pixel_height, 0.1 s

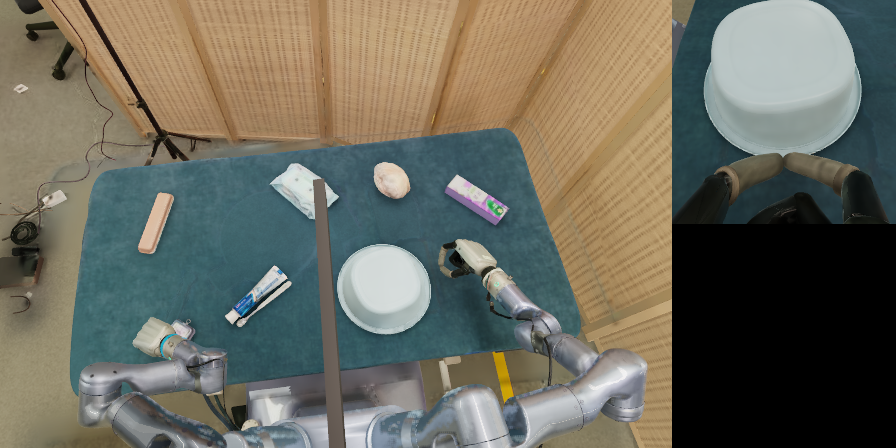R 259 1119 396, -66 74 -10, -14 0 99, 0, tips 7 103 104, -4 108 139, -13 81 90, -30 76 87, -48 78 84. L -446 1185 230, 16 96 22, -87 3 49, 84, tips 8 72 136, 22 144 143, 29 76 97, 41 77 77, 57 76 69. Camera 1231, -1 91 42, 100 1 0

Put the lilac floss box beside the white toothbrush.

R440267112500500500500t500500500i500500500 L173337038500500500506t500500500i500500500
